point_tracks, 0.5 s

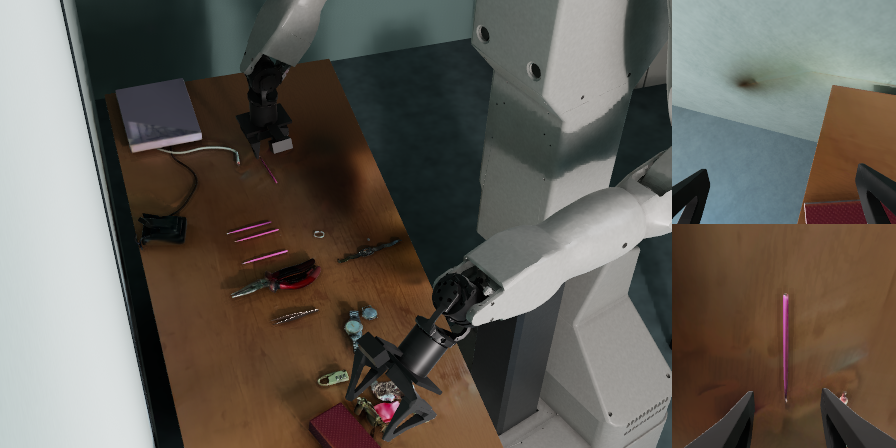R -152 -159 2279, 0 70 71, -91 30 -30, 41. L 50 272 1519, -61 79 11, -54 -51 67, 89. Base. Camera 1544, 0 -71 -70
0: (263.0, 106.9, 2.193)
1: (278.8, 146.4, 2.288)
2: (252.4, 154.3, 2.270)
10: (422.3, 348.8, 1.506)
11: (350.3, 390.3, 1.556)
12: (392.8, 437.8, 1.482)
base: (0.000, 0.000, 0.000)

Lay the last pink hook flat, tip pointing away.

0: (262.1, 118.7, 2.217)
1: (278.1, 157.4, 2.312)
2: (251.5, 165.4, 2.293)
10: (422.4, 349.0, 1.506)
11: (350.3, 390.6, 1.556)
12: (392.8, 438.0, 1.482)
